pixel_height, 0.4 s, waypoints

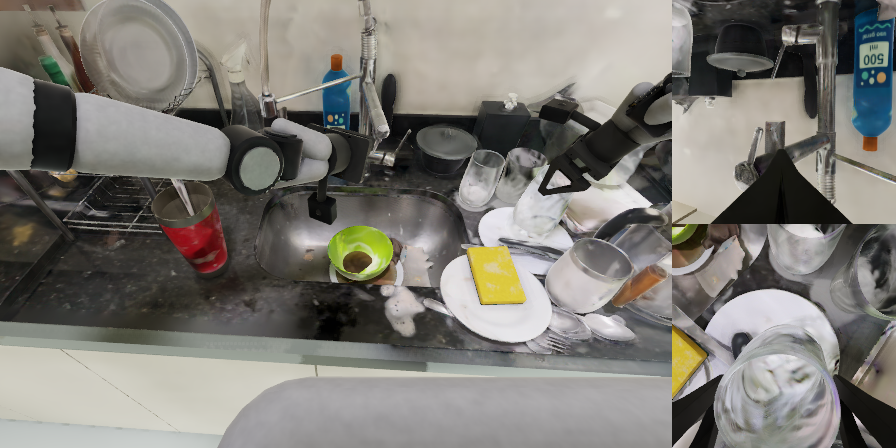R 391 380 469, -25 93 27, 74 1 67, 68. L 33 318 481, 44 43 79, -88 1 48, 0. Base. Camera 529, 0 72 69, 100 1 0

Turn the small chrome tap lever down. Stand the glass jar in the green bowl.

R557177159501500501459 L355149213501501499500 B500500500
